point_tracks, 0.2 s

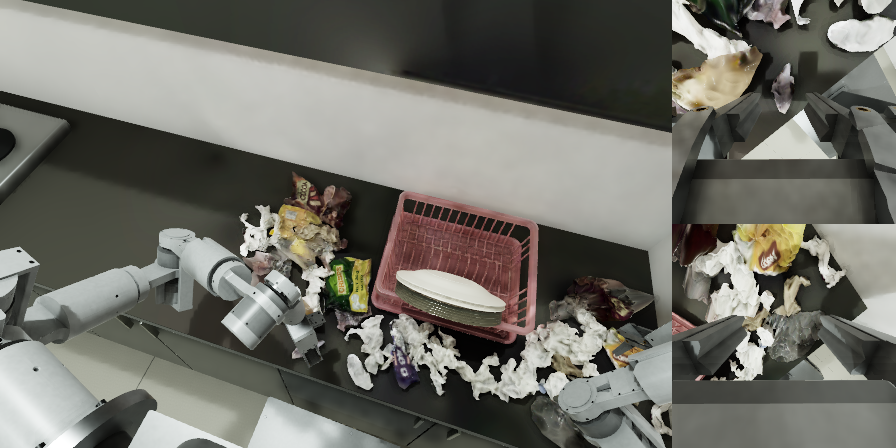R 581 286 793, 2 57 82, 44 73 -52, 74. L -70 261 908, 3 48 87, 49 76 -44, 51. Camera 981, 0 -56 -83
0: (677.7, 353.0, 0.695)
1: (617.2, 350.4, 0.818)
2: (657.2, 395.3, 0.769)
10: (298.6, 327.7, 0.803)
11: (311.7, 356.4, 0.893)
12: (297.2, 328.1, 0.923)

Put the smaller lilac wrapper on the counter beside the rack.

0: (677.8, 353.0, 0.694)
1: (617.3, 350.4, 0.818)
2: (657.3, 395.3, 0.769)
10: (298.8, 331.7, 0.830)
11: (311.9, 359.6, 0.919)
12: (297.9, 332.2, 0.950)
